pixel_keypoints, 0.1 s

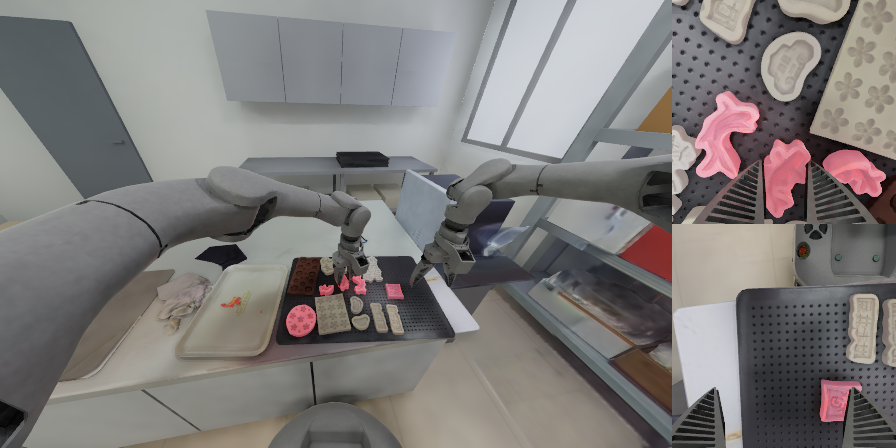R 329 208 658, -2 84 54, -100 -1 -3, 118. L 32 230 763, -7 79 61, -88 24 -42, 39. Base. Camera 644, 3 -84 -54

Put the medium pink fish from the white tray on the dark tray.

R604551500614589500573589500 L511556499499590494516580504 B500500500
